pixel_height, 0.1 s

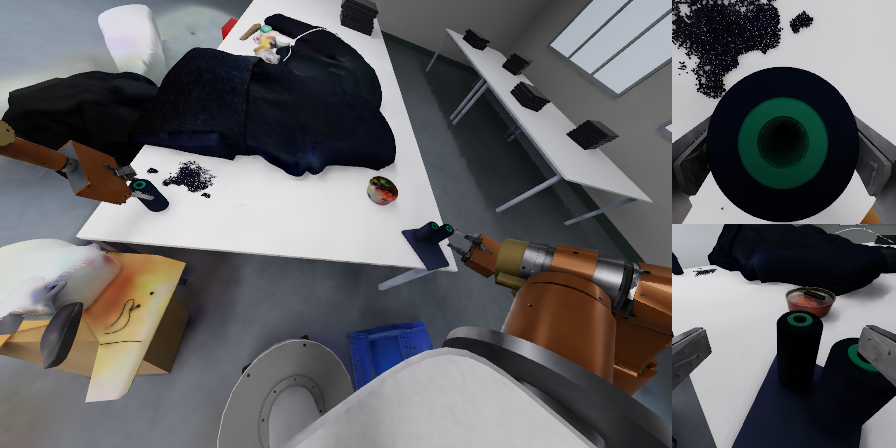R 644 532 319, -70 29 65, 68 -1 74, 83. L -460 608 388, 40 86 32, 64 -1 -77, 56. Base. Head -29 64. Camera 703, 23 84 49, 96 -27 0

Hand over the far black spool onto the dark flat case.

R445236176500491500501 L144189095500500500490 E500500
